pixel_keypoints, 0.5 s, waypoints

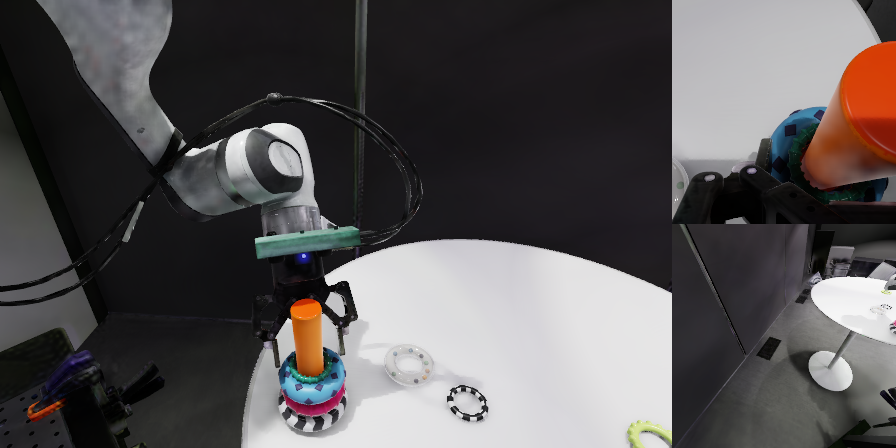R -36 196 553, 16 97 -17, -97 12 -20, 88. Camera 536, -1 -87 -49

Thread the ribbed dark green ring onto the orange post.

R456518520503629518430648519
